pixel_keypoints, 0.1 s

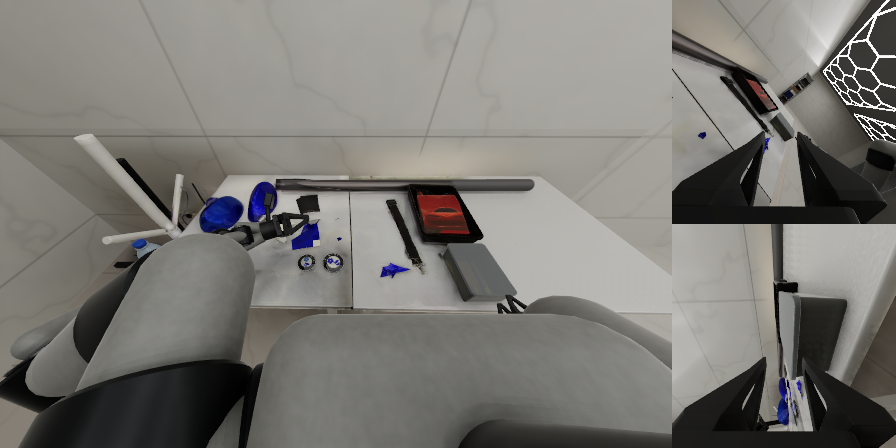R 496 231 548, 0 -62 78, -1 78 62, 44. L -98 -16 598, 94 -29 18, 16 -9 -98, 39. Base. Camera 648, 0 -69 -72

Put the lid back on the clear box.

R712699466683615464668634477 L432510500470491492470494507
